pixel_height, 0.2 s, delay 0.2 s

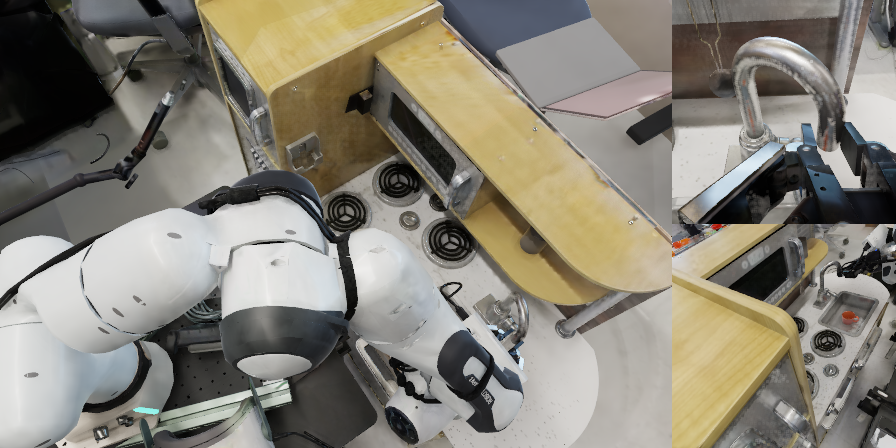R 346 1009 245, 73 46 51, 56 3 -83, 25. Camera 1149, 0 90 44, 100 0 0

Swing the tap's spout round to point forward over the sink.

R489324142497499500501
